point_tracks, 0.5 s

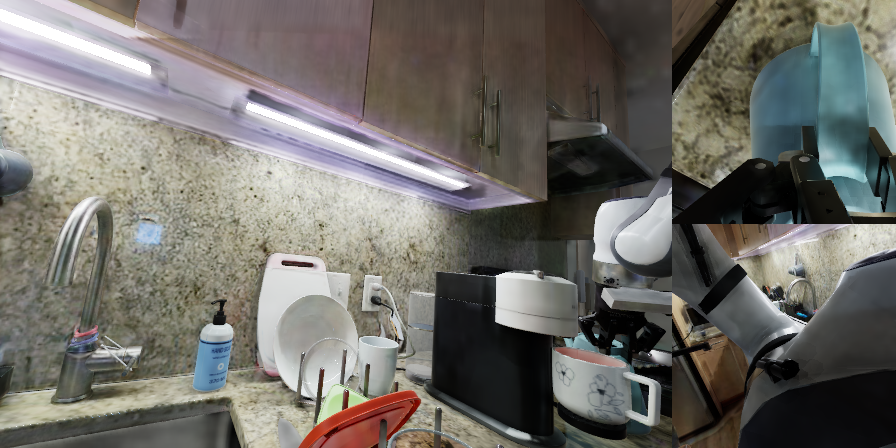R 600 293 579, 2 100 9, -93 -1 36, 30. Camera 287, 10 -98 14
0: (619.5, 306.3, 0.569)
1: (631.1, 362.8, 0.570)
2: (600.9, 358.4, 0.588)

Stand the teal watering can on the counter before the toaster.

0: (619.4, 308.2, 0.571)
1: (620.1, 362.9, 0.579)
2: (607.8, 360.9, 0.586)
